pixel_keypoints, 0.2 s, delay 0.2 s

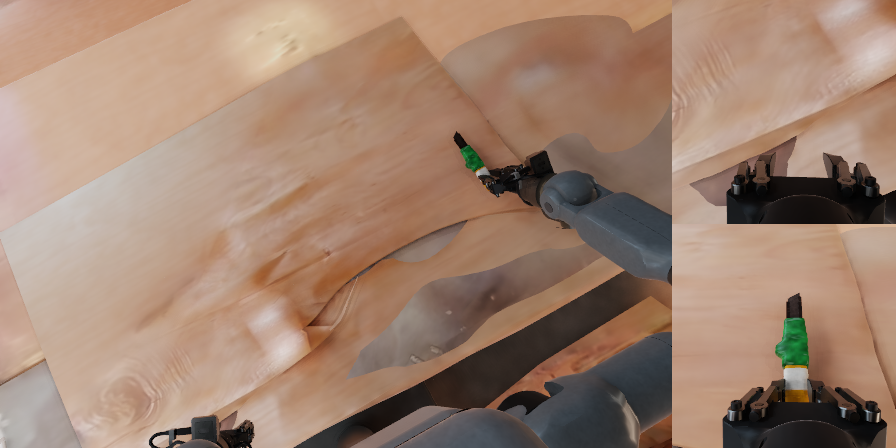R 366 -120 1255, -27 -22 94, 88 -46 15, 25. L -214 416 1061, -3 9 100, 99 -10 4, 56. Camera 1210, 0 -31 -95

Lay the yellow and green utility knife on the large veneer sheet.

R682437497648429498658422496 L387827500418795500379801500
